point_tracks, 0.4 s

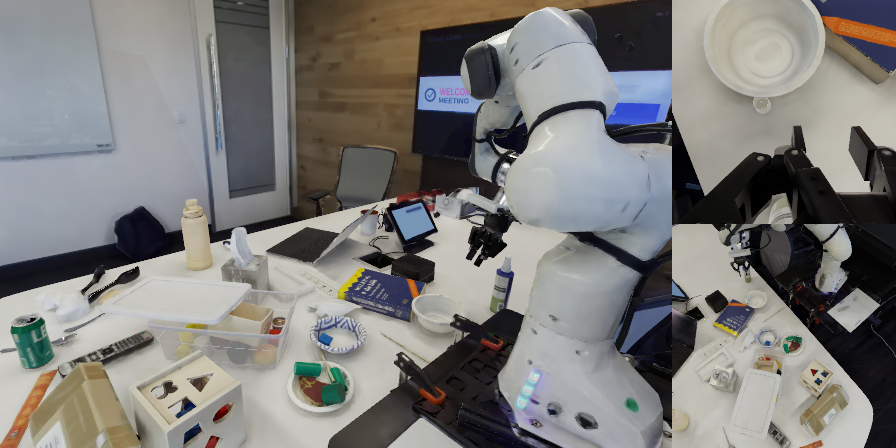R 417 108 1105, -47 87 18, -24 -32 92, 38. Camera 635, 3 -94 -33
0: (495.4, 225.3, 1.084)
1: (479.6, 263.6, 1.079)
2: (468.3, 255.7, 1.132)

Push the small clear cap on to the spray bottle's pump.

0: (506.7, 241.3, 1.016)
1: (482.3, 278.4, 1.020)
2: (474.1, 269.1, 1.074)
